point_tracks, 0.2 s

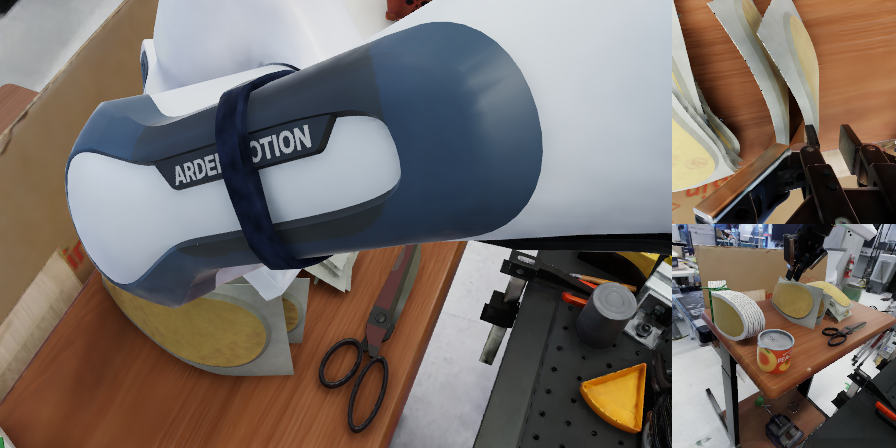R -138 48 642, -30 57 77, -45 62 -64, 24. Camera 670, 0 -59 -81
0: (194.7, 195.8, 0.550)
1: (188.0, 263.1, 0.656)
2: (157.6, 297.7, 0.628)

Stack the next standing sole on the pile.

0: (191.3, 204.8, 0.565)
1: (184.8, 265.7, 0.672)
2: (155.5, 300.8, 0.645)
